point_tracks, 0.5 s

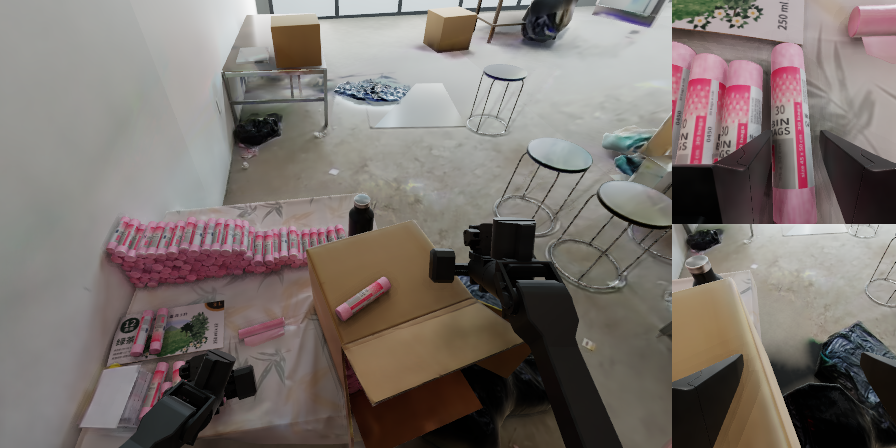R 273 70 663, 2 -14 99, 100 2 -2, 86. L -279 376 754, -15 18 97, 96 -21 19, 33. Camera 819, -1 -71 -71
0: (493.1, 274.8, 0.544)
1: (440.8, 257.0, 0.664)
2: (491.9, 258.0, 0.662)
10: (206.0, 400.6, 0.637)
11: (229.9, 378.8, 0.759)
12: (206.9, 385.4, 0.749)

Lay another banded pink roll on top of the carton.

0: (493.2, 274.8, 0.544)
1: (441.0, 257.1, 0.664)
2: (492.1, 258.0, 0.662)
10: (208.0, 401.0, 0.642)
11: (227.4, 380.4, 0.762)
12: (212.9, 384.6, 0.755)
